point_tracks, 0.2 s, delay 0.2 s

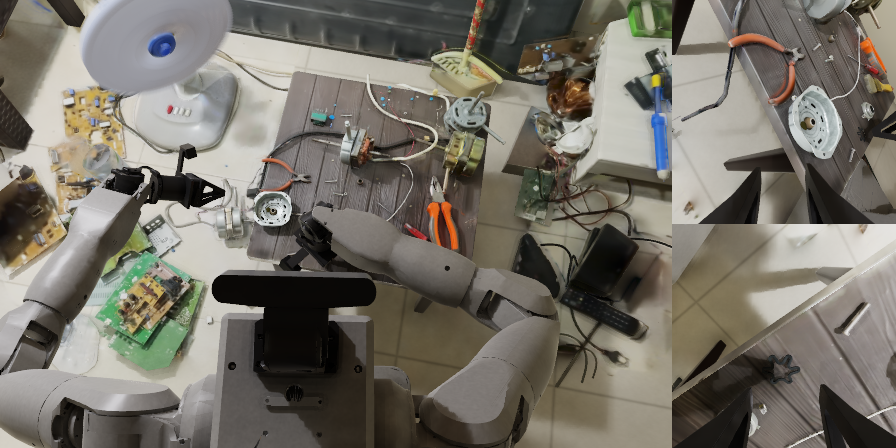R -38 66 1402, -2 35 94, -69 -68 24, 45. L -281 -77 1418, 81 3 58, 55 31 -78, 30. Camera 1384, 2 -35 -94
0: (319.8, 235.0, 1.290)
1: (329.6, 261.8, 1.394)
2: (310.6, 242.5, 1.410)
10: (168.5, 188.3, 1.349)
11: (221.9, 194.5, 1.399)
12: (213.6, 188.9, 1.438)

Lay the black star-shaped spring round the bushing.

0: (320.5, 237.7, 1.305)
1: (330.1, 265.0, 1.408)
2: (311.2, 245.8, 1.424)
10: (169.2, 189.1, 1.349)
11: (222.6, 195.1, 1.399)
12: (214.4, 189.6, 1.438)
